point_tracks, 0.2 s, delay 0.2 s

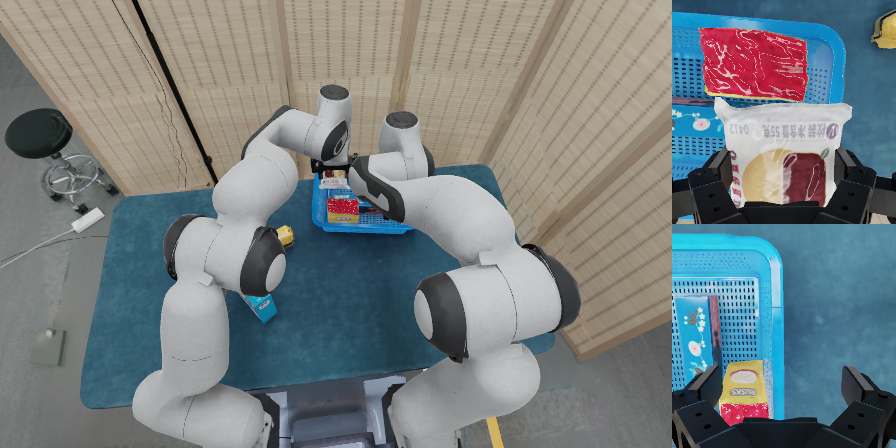R 144 -58 1122, 1 51 86, -5 86 -51, 85. L -6 -146 1200, -1 50 87, -100 3 -3, 66. Camera 1181, 0 -51 -86
0: (390.9, 178.2, 1.019)
1: (385.9, 188.9, 1.149)
2: (386.5, 219.4, 1.095)
10: (334.3, 150.3, 1.096)
11: (320.1, 176.6, 1.199)
12: (348.1, 175.8, 1.201)

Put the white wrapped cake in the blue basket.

0: (391.3, 177.7, 1.018)
1: (386.4, 188.4, 1.148)
2: (386.8, 218.9, 1.094)
10: (343.3, 147.4, 1.145)
11: (329.4, 172.5, 1.250)
12: (356.3, 173.5, 1.247)
